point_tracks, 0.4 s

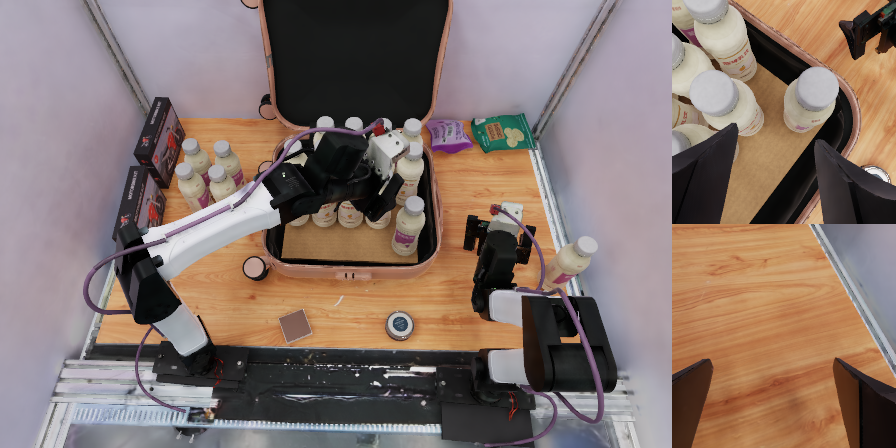R 386 20 995, 41 -64 66, 91 19 -37, 87. L 94 -62 827, 73 -14 67, 55 71 -44, 57. Camera 961, -2 -51 -86
0: (491.3, 268.2, 0.916)
1: (476.2, 227.9, 1.015)
2: (524.0, 237.1, 0.975)
10: (339.6, 198.7, 0.746)
11: (395.7, 205.9, 0.810)
12: (372.4, 179.3, 0.844)

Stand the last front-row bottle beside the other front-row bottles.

0: (491.3, 268.2, 0.916)
1: (476.3, 227.8, 1.015)
2: (524.0, 237.0, 0.975)
10: (365.9, 204.1, 0.756)
11: (421.2, 212.5, 0.814)
12: (399.1, 184.6, 0.848)
